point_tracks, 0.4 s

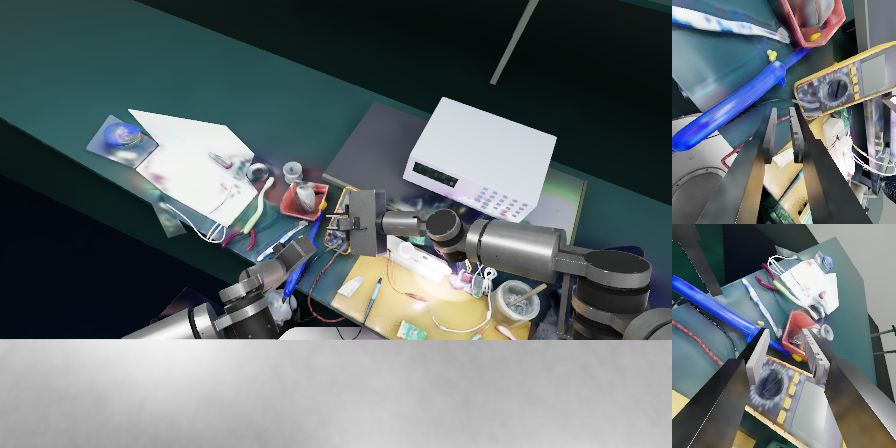R -12 -6 802, -74 -3 67, -4 -100 -8, 27. L -84 82 818, 28 -10 96, 70 -66 -27, 11. Base. Camera 869, 0 -47 -88
0: (370.1, 222.7, 0.722)
1: (331.6, 231.0, 0.804)
2: (330.9, 212.1, 0.801)
10: (282.6, 266.6, 0.703)
11: (307.2, 252.2, 0.813)
12: (298.9, 260.0, 0.822)
base: (0.000, 0.000, 0.000)

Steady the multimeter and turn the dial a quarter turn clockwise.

0: (370.0, 222.6, 0.722)
1: (331.6, 230.8, 0.804)
2: (330.9, 212.0, 0.800)
10: (282.6, 266.6, 0.703)
11: (307.3, 252.2, 0.814)
12: (299.0, 260.0, 0.822)
base: (0.000, -0.019, -0.001)
